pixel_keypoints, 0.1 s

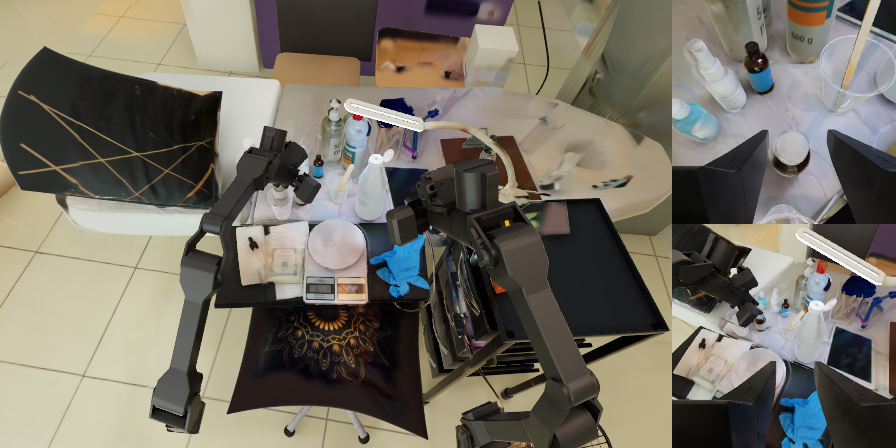R 148 -43 768, -37 -31 88, 90 -35 26, 26. L -96 -126 1138, 40 0 91, 75 57 -33, 40. Camera 987, 3 -56 -83

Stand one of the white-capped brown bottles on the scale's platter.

R619495500568473499591459501 L442423505471438505458424503
